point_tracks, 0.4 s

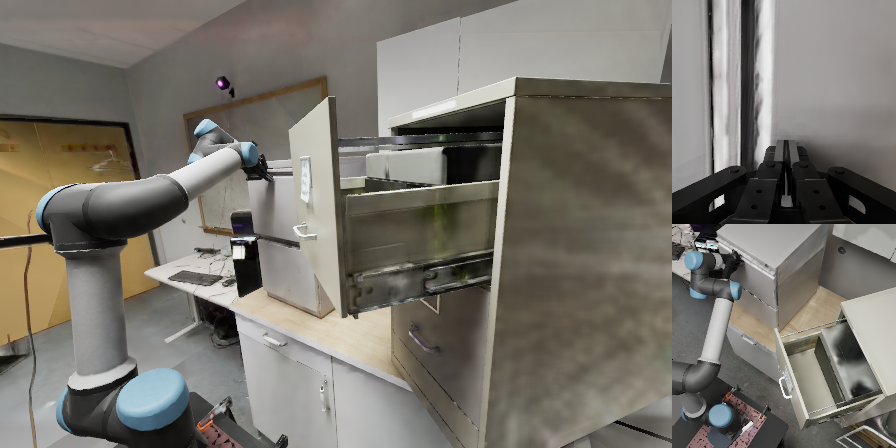R -277 -191 1112, 60 47 65, -35 88 -31, 1. Camera 669, -6 -97 -23
0: (244.4, 159.3, 1.035)
1: (269.6, 175.4, 1.115)
2: (267.3, 179.7, 1.109)

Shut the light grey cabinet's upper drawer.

0: (246.1, 159.7, 1.041)
1: (271.0, 175.7, 1.122)
2: (268.9, 179.8, 1.115)
